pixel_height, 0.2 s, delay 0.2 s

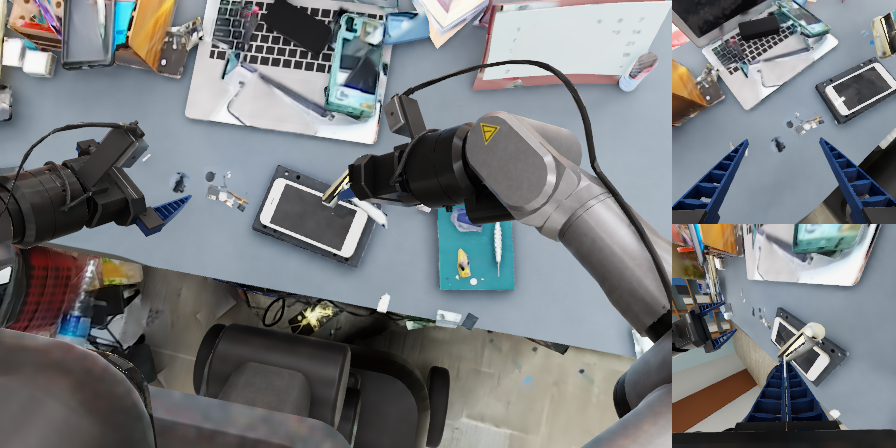R -84 761 128, -74 68 -2, 68 74 0, 2. L -358 765 169, 43 81 39, 67 0 -74, 100. Camera 863, -13 98 12, 99 13 0

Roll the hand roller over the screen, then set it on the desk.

R390192113506526505498 L161175098500500500501
